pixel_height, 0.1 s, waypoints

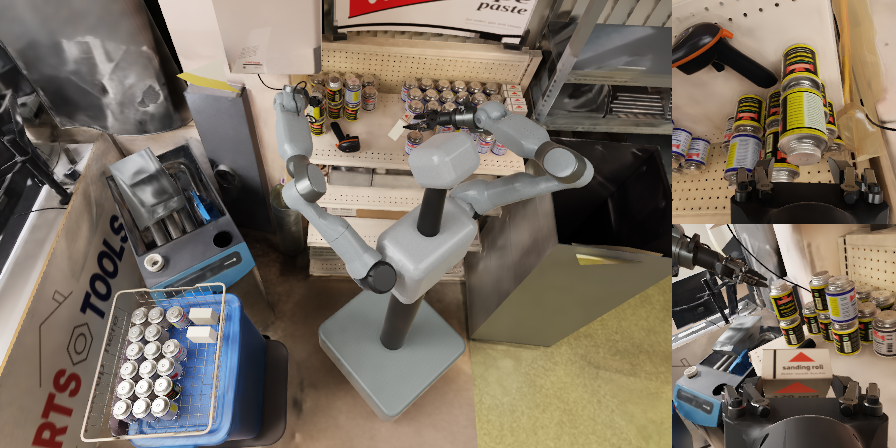R 269 1302 1222, -84 44 30, 44 26 86, 75. L -87 1288 1331, 26 66 71, -94 -1 35, 64. Camera 1503, 0 86 51, 100 0 0

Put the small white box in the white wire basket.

R408122200500501500459 L319107214507506498501
